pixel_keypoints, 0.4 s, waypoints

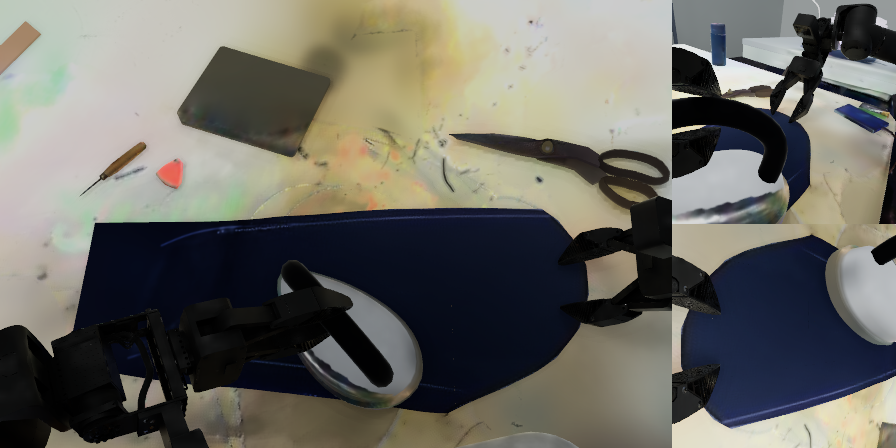R 280 73 833, -54 24 81, 6 -95 32, 51. L 2 93 721, 89 -17 42, -24 62 75, 29. Camera 849, -14 -34 -93

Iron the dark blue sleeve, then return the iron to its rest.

R819564504731633504729554503 L331666529438632514442617546
